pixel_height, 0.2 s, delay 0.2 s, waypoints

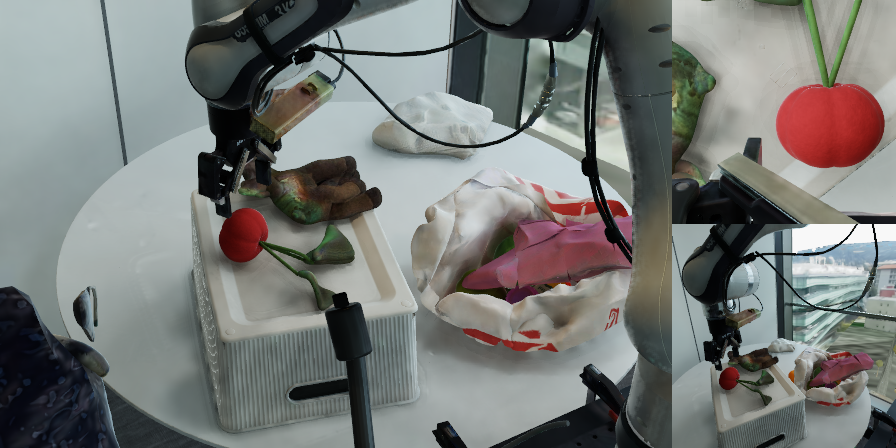R -126 768 1150, 3 100 0, -53 1 -85, 88. Camera 1017, 0 57 82, 100 0 0

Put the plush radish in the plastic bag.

R243225204500492503500
